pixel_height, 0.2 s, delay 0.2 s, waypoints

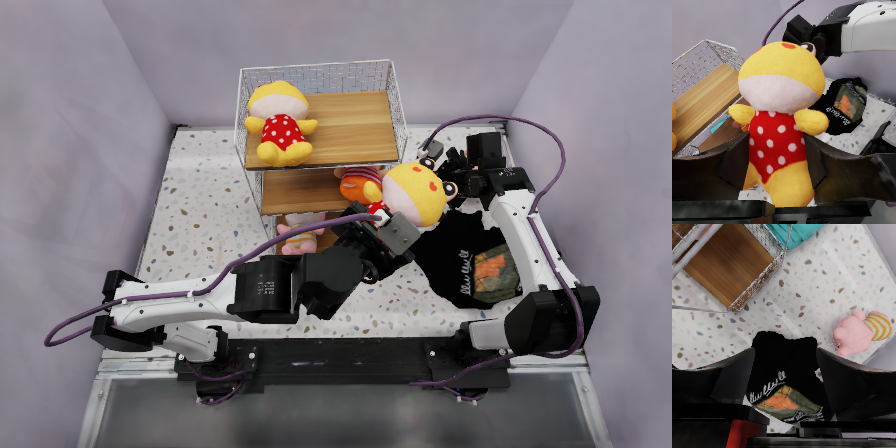R 235 765 488, -41 76 50, 65 -14 74, 88. L 69 553 295, 60 15 79, 72 31 -61, 65. Camera 980, -1 88 47, 100 1 0

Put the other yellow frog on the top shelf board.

R437196215500500500501 L363178507509466487460
